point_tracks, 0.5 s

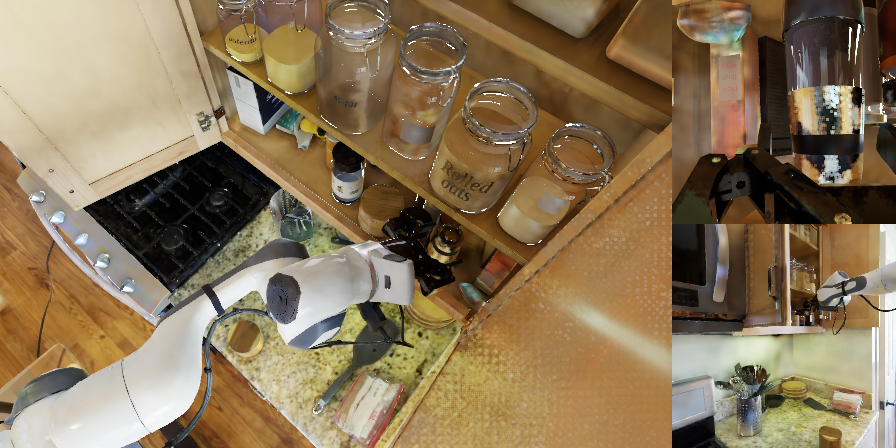R 194 37 811, 78 -18 60, -47 -80 38, 78. Camera 1361, 1 -46 -89
0: (397.8, 260.2, 0.739)
1: (460.5, 267.8, 0.792)
2: (429.5, 223.0, 0.829)

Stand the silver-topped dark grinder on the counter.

0: (399.6, 256.8, 0.746)
1: (455.7, 255.1, 0.806)
2: (438.5, 230.6, 0.828)
